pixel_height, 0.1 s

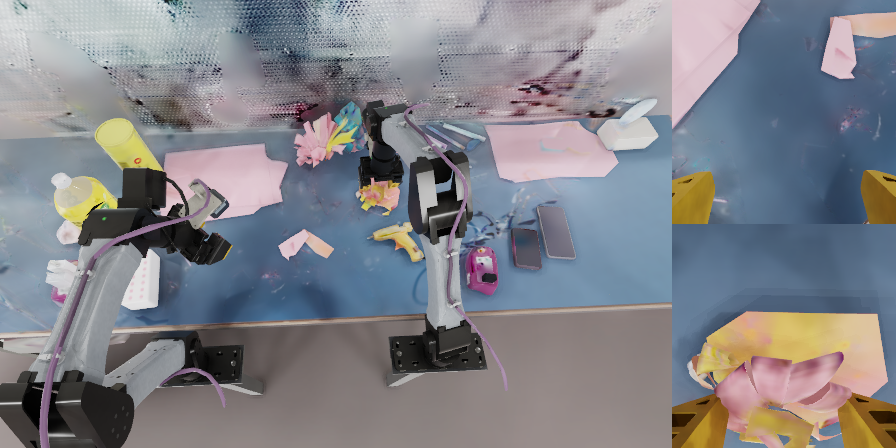R 116 809 552, 0 100 -1, 99 0 11, 52. L -258 677 337, 34 86 39, 77 -1 -64, 71. Camera 851, 0 88 47, 100 0 0

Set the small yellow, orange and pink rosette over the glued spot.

R378185043500500500494 L212235174500500500501
